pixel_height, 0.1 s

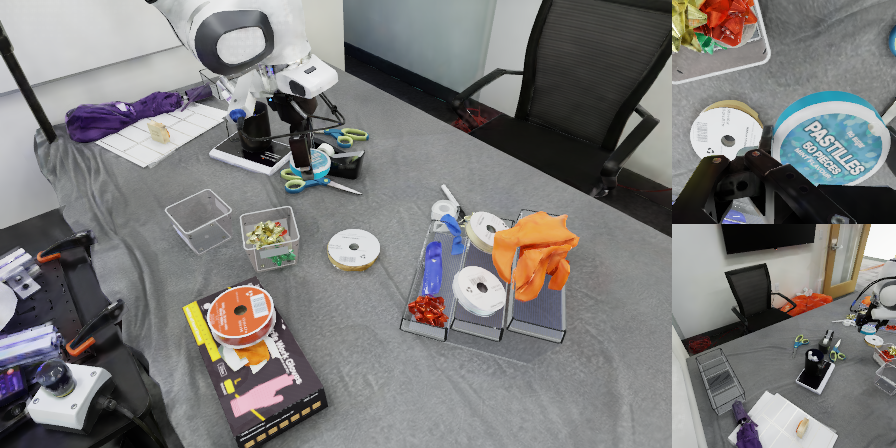R -70 488 711, 11 99 1, 0 -1 100, 77. Camera 631, -3 67 74, 100 4 0

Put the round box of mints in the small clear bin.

R284162157500500500460
